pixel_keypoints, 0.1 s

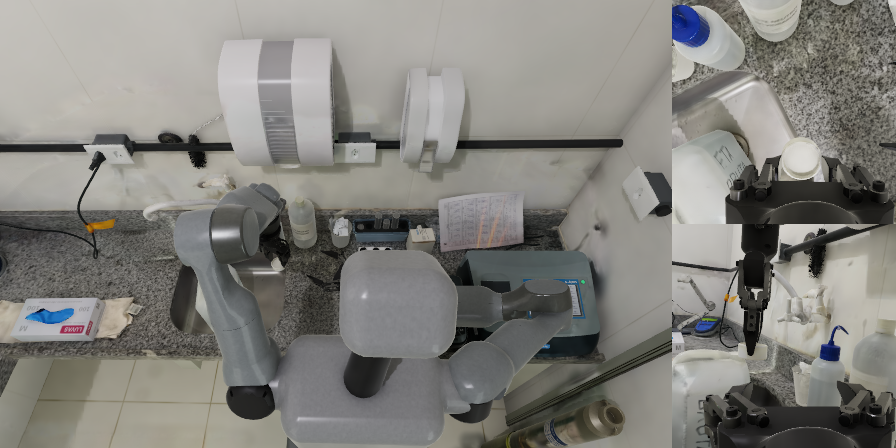R -64 121 1241, -87 -34 35, 47 -79 40, 89. L -175 117 1223, 3 57 82, 89 35 -27, 43. Camera 1265, -2 -56 -83

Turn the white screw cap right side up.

R501594488456593478474549485 L436526500445560505440556495
